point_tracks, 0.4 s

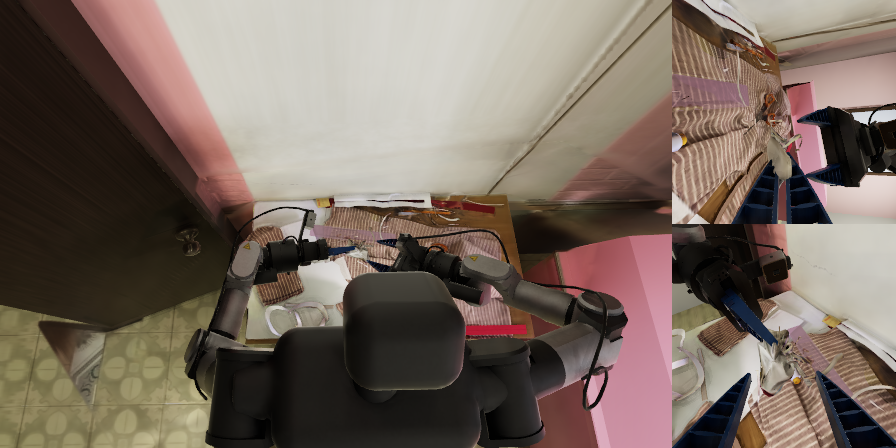R 110 78 1206, -81 -19 55, 46 -80 39, 60. L 41 69 1225, 96 -13 26, 23 -20 -95, 5. Camera 1307, -2 -33 -94
0: (416.8, 263.4, 1.140)
1: (370.1, 265.1, 1.190)
2: (382.6, 240.6, 1.221)
10: (308.6, 255.4, 1.194)
11: (352.2, 248.4, 1.213)
12: (349.9, 249.7, 1.237)

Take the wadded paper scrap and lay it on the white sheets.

0: (433.0, 265.9, 1.102)
1: (383.9, 267.7, 1.151)
2: (396.7, 241.9, 1.184)
10: (276.3, 274.5, 1.171)
11: (320.6, 267.7, 1.200)
12: (318.6, 269.0, 1.220)
